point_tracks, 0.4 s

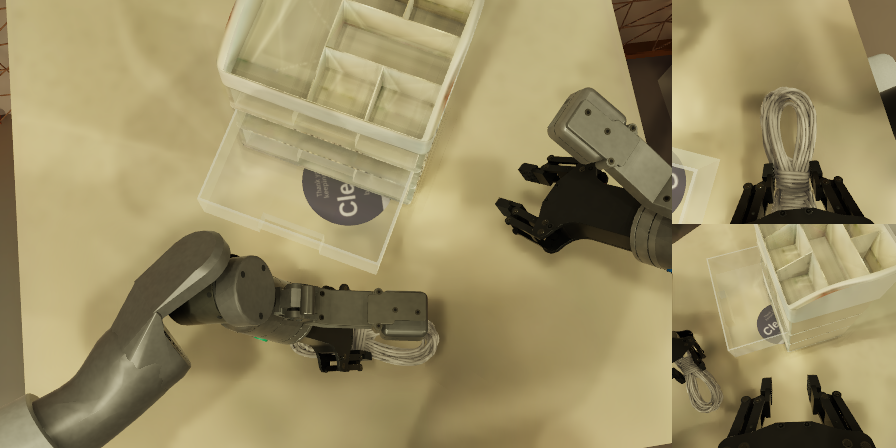R 170 -30 792, -57 -23 79, 58 -79 20, 33. L 28 122 932, 50 26 82, -4 96 -27, 34. Camera 1048, 0 -25 -97
0: (630.8, 220.1, 0.698)
1: (505.2, 213.6, 0.787)
2: (536.4, 168.4, 0.797)
10: (302.7, 318.0, 0.833)
11: (361.2, 361.5, 0.924)
12: (362.9, 311.9, 0.939)

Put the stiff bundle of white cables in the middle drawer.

0: (630.6, 219.8, 0.698)
1: (504.9, 213.6, 0.787)
2: (536.4, 168.0, 0.797)
10: (279.7, 216.2, 0.811)
11: (333.2, 275.6, 0.903)
12: (344.5, 244.7, 0.911)
